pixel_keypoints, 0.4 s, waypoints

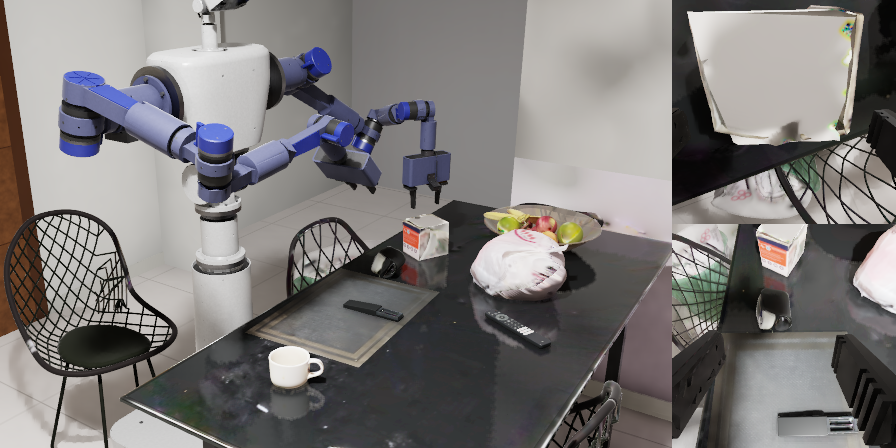R 69 -94 1940, 40 45 80, 83 19 -52, 49. L 270 -67 2296, 0 94 34, -87 17 -47, 81. Camera 891, 0 -94 -34

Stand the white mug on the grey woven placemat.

R511481436517524435538541425 L590410500574471499603463501
